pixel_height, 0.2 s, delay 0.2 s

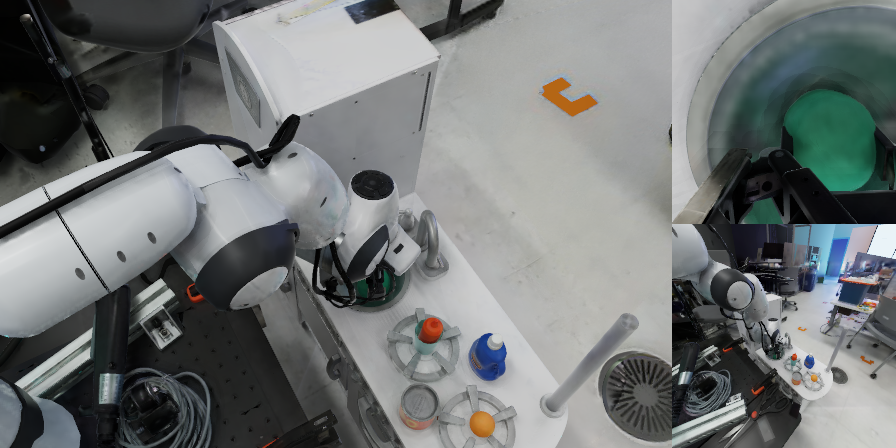R 77 1164 598, 5 100 0, -7 0 100, 52. Camera 1133, 0 84 54, 100 0 0

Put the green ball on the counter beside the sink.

R371275018500500500459
